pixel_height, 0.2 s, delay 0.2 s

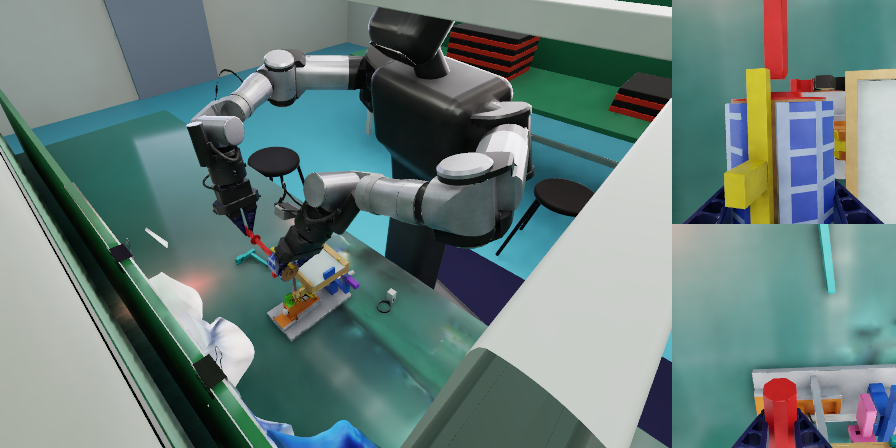R -244 664 738, 8 99 -11, 76 1 65, 16. L -119 664 598, -46 88 8, 71 32 62, 54. Camera 871, 0 65 76, 100 0 0

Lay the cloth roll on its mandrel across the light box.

R249233208500499501484 L288269208500500500459
